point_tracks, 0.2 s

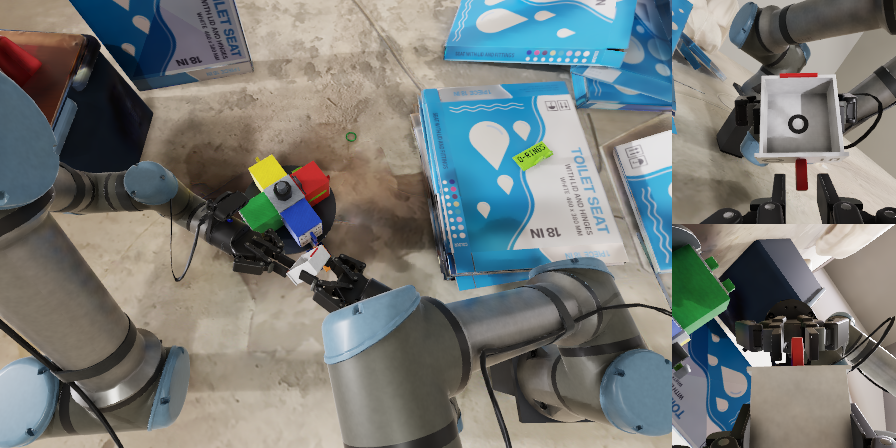R -50 82 668, -87 -47 15, -39 48 -79, 60. L -104 89 701, 87 47 -15, -40 49 -78, 24. Camera 945, 1 -33 -94
0: (364.5, 295.6, 0.650)
1: (319.7, 254.3, 0.700)
2: (301.5, 277.7, 0.637)
10: (238.2, 239.5, 0.719)
11: (280.3, 273.2, 0.684)
12: (291.1, 260.9, 0.718)

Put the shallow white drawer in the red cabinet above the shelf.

0: (364.5, 295.6, 0.650)
1: (315.4, 259.9, 0.684)
2: (306.4, 271.3, 0.653)
10: (239.9, 240.6, 0.718)
11: (282.2, 274.4, 0.683)
12: (293.0, 261.9, 0.717)
